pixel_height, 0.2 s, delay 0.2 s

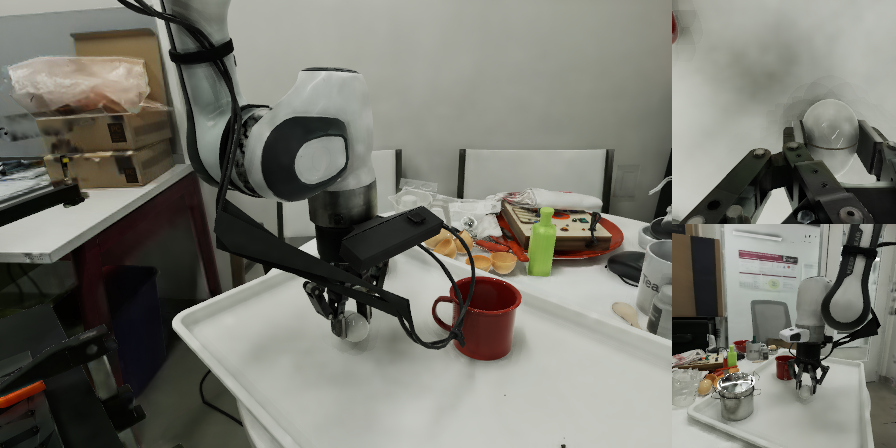R -6 383 532, 1 100 0, -79 0 -62, 39. Camera 423, -3 39 92, 100 7 0

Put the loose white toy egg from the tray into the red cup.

R398270125500524501462
